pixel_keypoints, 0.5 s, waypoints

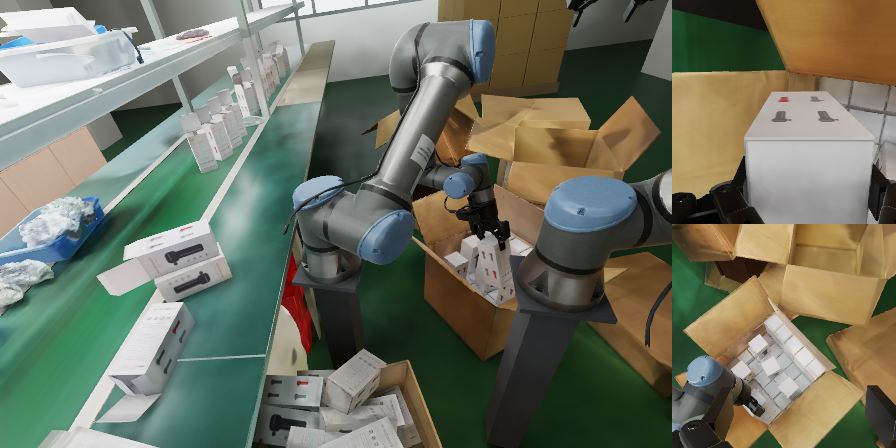R 569 -436 703, 24 38 89, 96 6 -29, 88. L 535 77 1107, 32 91 25, -42 -11 90, 70. Camera 1314, -13 -80 -59

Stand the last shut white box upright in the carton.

L646529606641566603659578610
